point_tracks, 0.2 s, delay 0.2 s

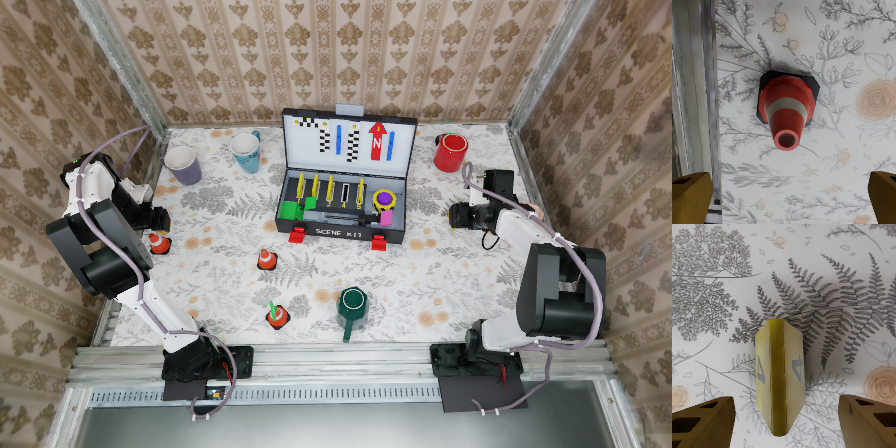R 342 -21 973, 0 -3 100, 100 -4 0, 51. L -472 22 926, 1 51 86, 99 -14 7, 77. Camera 901, -1 -51 -86
0: (485.5, 216.3, 0.853)
1: (453.5, 216.5, 0.973)
2: (480.6, 215.5, 0.973)
10: (121.4, 206.3, 0.823)
11: (165.7, 230.1, 0.929)
12: (126.0, 235.6, 0.923)

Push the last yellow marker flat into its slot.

0: (481.9, 216.5, 0.873)
1: (450.4, 217.1, 0.993)
2: (476.7, 215.7, 0.994)
10: (121.4, 206.3, 0.822)
11: (166.0, 230.2, 0.929)
12: (125.9, 235.7, 0.922)
